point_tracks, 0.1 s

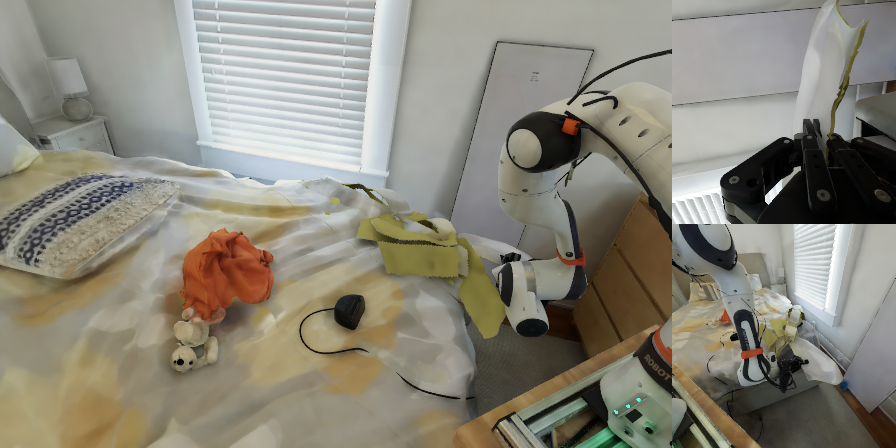R 543 115 1141, 23 -39 89, -19 88 43, 6. Camera 712, 4 -83 -56
0: (511.5, 279.1, 1.034)
1: (505.2, 256.2, 1.135)
2: (502.0, 263.0, 1.147)

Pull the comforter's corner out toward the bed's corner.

0: (514.7, 276.7, 1.050)
1: (508.6, 254.3, 1.151)
2: (506.2, 259.5, 1.160)
